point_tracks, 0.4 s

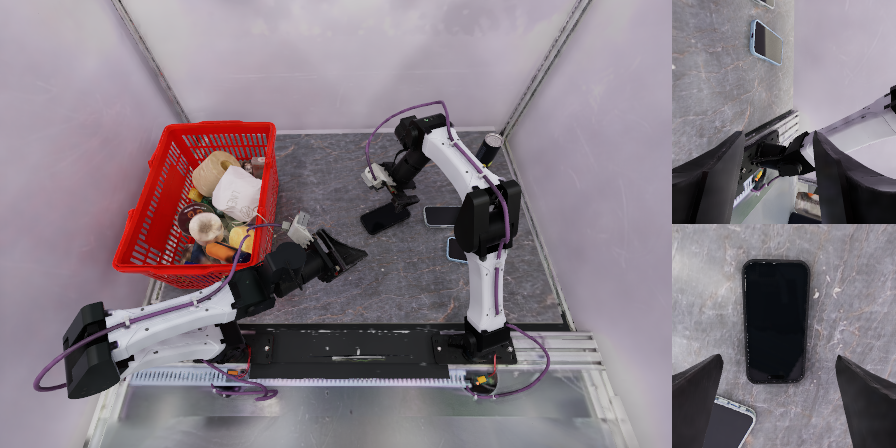R 150 -75 876, -48 59 66, -46 -80 38, 83. L 43 74 700, 74 -38 55, 37 -45 -81, 48. Camera 851, -3 -49 -87
0: (416.1, 167.9, 0.797)
1: (398.6, 211.9, 0.856)
2: (379.3, 183.9, 0.895)
10: (313.6, 282.5, 0.634)
11: (361.4, 251.1, 0.673)
12: (348.7, 261.9, 0.728)

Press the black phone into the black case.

0: (415.8, 168.2, 0.799)
1: (398.5, 212.2, 0.858)
2: (379.3, 184.3, 0.898)
10: (313.6, 282.6, 0.634)
11: (361.3, 251.1, 0.673)
12: (348.7, 261.9, 0.728)
